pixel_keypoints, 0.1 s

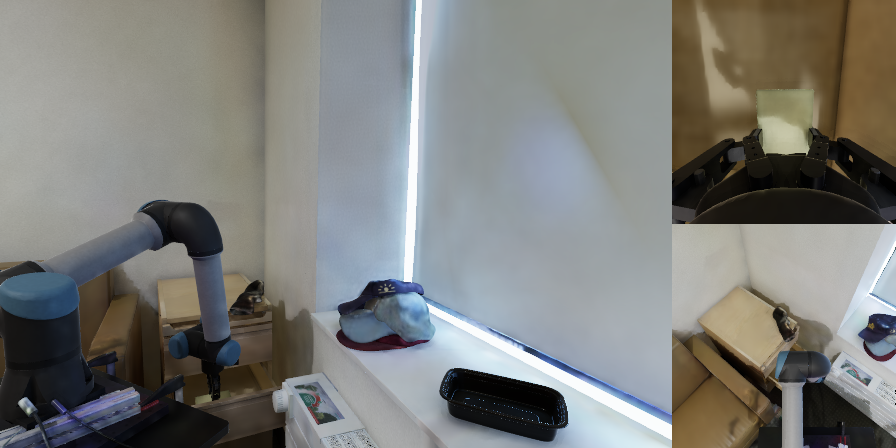R -422 603 1365, -2 99 14, 44 13 -89, 54. Camera 506, 2 -99 -13

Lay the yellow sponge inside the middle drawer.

R378727504378772491379780517
